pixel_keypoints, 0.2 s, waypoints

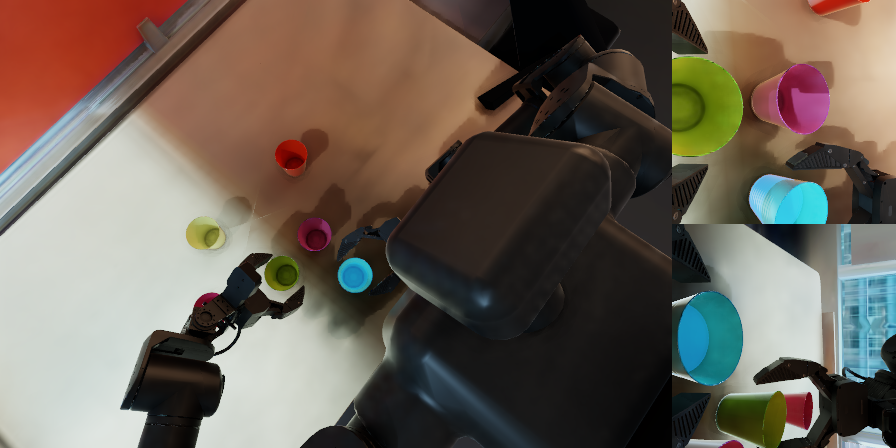R 34 126 761, -70 69 17, -67 -72 16, 98. L -111 111 771, 44 -29 85, 72 68 -14, 98. Camera 824, 0 -21 -98

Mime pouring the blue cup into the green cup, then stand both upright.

R559521481536604482503549481 L413614464465601469431549469
